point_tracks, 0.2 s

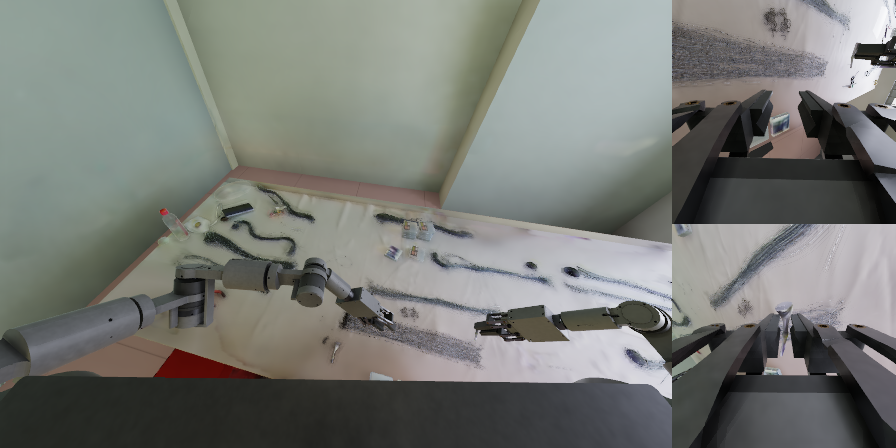R 494 354 720, -44 46 77, 71 70 -2, 12. L 163 332 693, 63 64 45, 74 -31 -60, 30. Base. Camera 892, 0 -69 -72
0: (521.8, 325.4, 0.627)
1: (478.9, 325.4, 0.720)
2: (485.7, 332.1, 0.719)
10: (365.3, 308.9, 0.640)
11: (393.0, 325.9, 0.678)
12: (379.5, 326.2, 0.708)
base: (0.000, 0.000, 0.000)

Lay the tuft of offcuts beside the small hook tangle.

0: (506.2, 323.0, 0.633)
1: (465.0, 324.0, 0.721)
2: (468.9, 327.8, 0.723)
10: (369.7, 305.8, 0.646)
11: (400.2, 322.0, 0.676)
12: (385.8, 323.2, 0.711)
